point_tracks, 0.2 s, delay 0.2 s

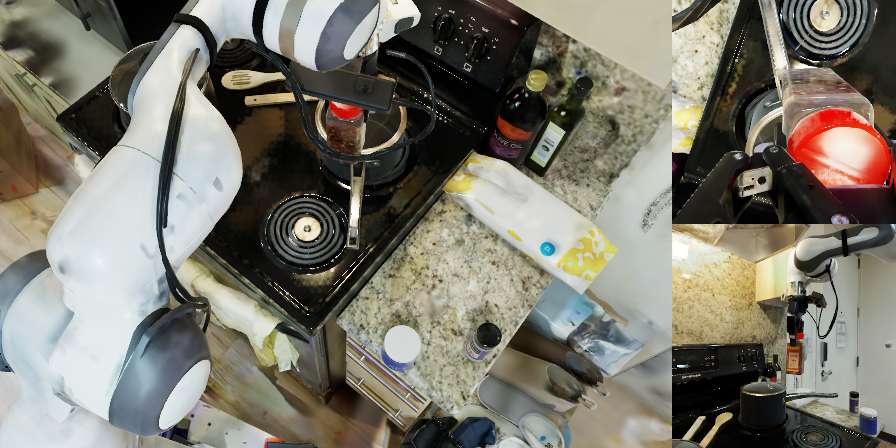R 18 -179 893, -1 42 91, -96 -25 11, 58. Camera 1003, -1 -45 -89
0: (350.1, 58.7, 0.784)
1: (371.5, 116.2, 0.889)
2: (323.9, 104.7, 0.897)

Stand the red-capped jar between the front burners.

0: (309.1, 54.6, 0.780)
1: (324.8, 112.1, 0.885)
2: (301.8, 106.2, 0.890)
